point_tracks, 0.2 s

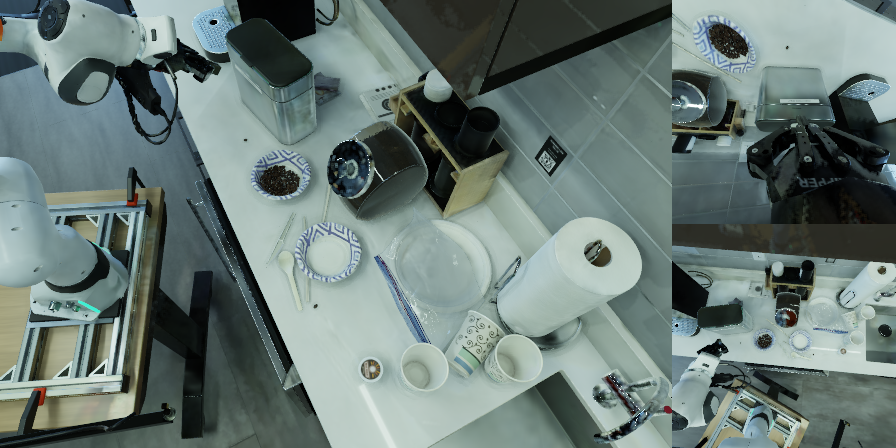R -271 -344 1001, 50 -6 86, -66 -67 34, 1. Camera 988, 0 -46 -89
0: (169.1, 54.1, 0.897)
1: (216.2, 71.2, 0.997)
2: (211.0, 66.0, 1.004)

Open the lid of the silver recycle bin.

0: (170.9, 50.1, 0.904)
1: (217.9, 65.2, 1.003)
2: (212.6, 60.4, 1.010)
